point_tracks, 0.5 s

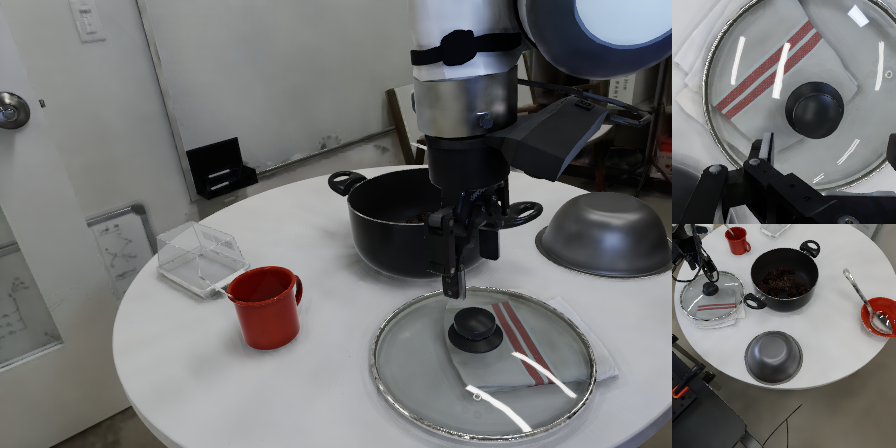R 147 57 492, 17 89 43, -63 43 -65, 79. Camera 398, -12 -90 -42
0: (467.4, 172.0, 0.441)
1: (491.9, 254.8, 0.524)
2: (451.1, 301.7, 0.460)

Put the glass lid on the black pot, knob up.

0: (470.9, 231.5, 0.470)
1: (494.1, 300.4, 0.553)
2: (455.9, 351.2, 0.489)
